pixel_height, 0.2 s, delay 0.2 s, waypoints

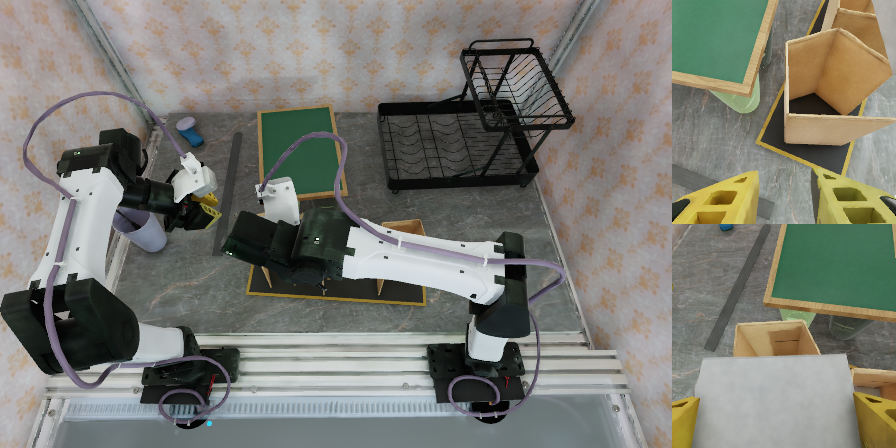R -101 586 328, -26 68 69, 95 5 30, 78. L -244 625 389, 67 71 22, 33 -2 -94, 30. Camera 854, 0 87 49, 100 0 0

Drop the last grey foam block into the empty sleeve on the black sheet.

R284231263505504493497 L214209229500500500501
